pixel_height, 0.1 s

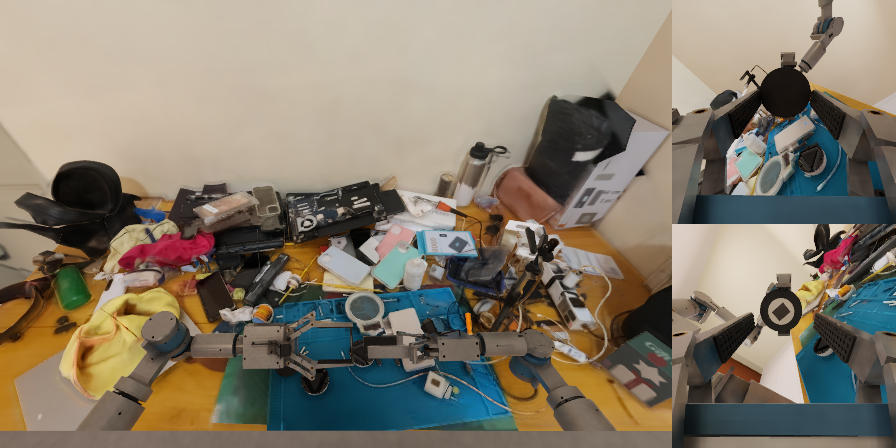R 60 591 280, -100 0 -2, -1 78 63, 77. L 24 587 283, 100 -1 1, 1 64 -77, 65. Base. Camera 766, 0 67 74, 100 1 0

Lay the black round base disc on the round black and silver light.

R365346177500500500501 L349344179500500500495 B500500500
